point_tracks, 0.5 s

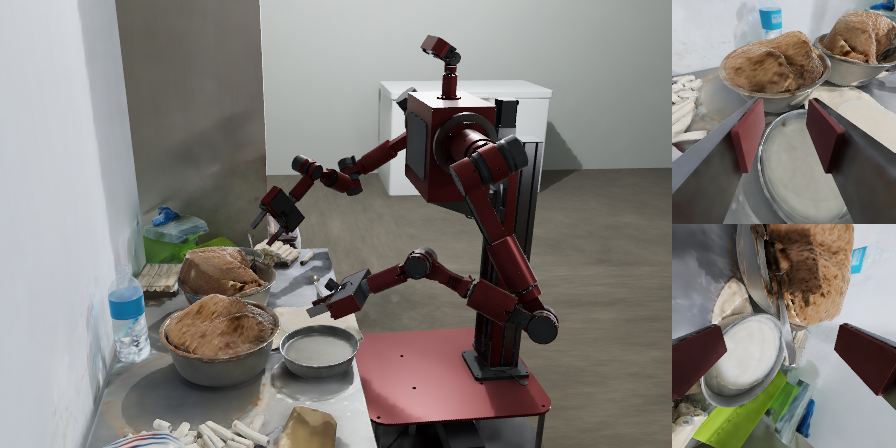R -247 33 2059, -61 75 -26, -47 -60 -65, 92. L -52 211 1536, -83 39 40, 28 -32 90, 34. Camera 917, 0 -94 -34
0: (285.2, 207.3, 2.089)
1: (271.4, 243.5, 2.095)
2: (253.3, 223.8, 2.023)
10: (355.9, 291.6, 1.488)
11: (318.7, 303.4, 1.560)
12: (312.0, 313.1, 1.511)

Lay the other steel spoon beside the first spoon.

0: (280.6, 206.0, 2.084)
1: (266.3, 241.6, 2.099)
2: (249.8, 224.2, 2.016)
10: (355.4, 291.3, 1.487)
11: (318.2, 303.2, 1.559)
12: (311.5, 312.8, 1.510)
